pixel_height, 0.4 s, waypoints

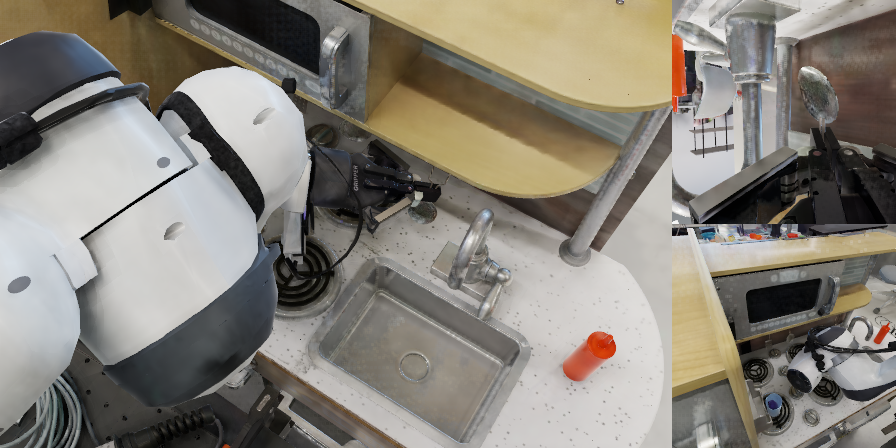R 120 788 513, 96 27 1, -1 0 100, 5. Camera 911, 0 86 51, 100 0 0

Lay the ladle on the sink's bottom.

R358210146501501538495
